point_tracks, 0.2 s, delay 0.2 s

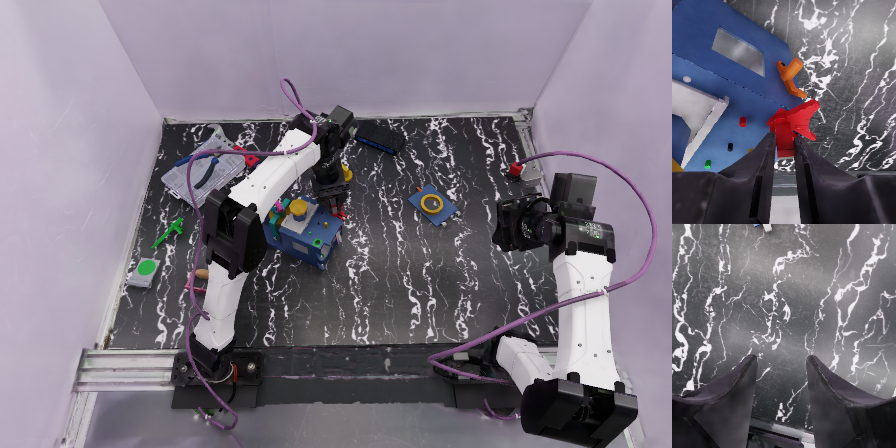R 353 21 855, -17 -15 97, 96 -23 13, 37. L -5 -42 965, 10 40 91, 98 -21 -1, 12. Camera 962, -1 -50 -87
0: (543.6, 245.6, 0.738)
1: (493.2, 237.1, 0.851)
2: (518.0, 230.8, 0.858)
10: (328.0, 180.8, 0.856)
11: (340.7, 204.8, 0.965)
12: (327.2, 207.8, 0.965)

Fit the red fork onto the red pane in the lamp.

0: (543.7, 245.5, 0.738)
1: (493.1, 237.0, 0.851)
2: (518.3, 230.6, 0.858)
10: (328.5, 181.5, 0.854)
11: (340.0, 207.0, 0.961)
12: (329.0, 205.1, 0.966)
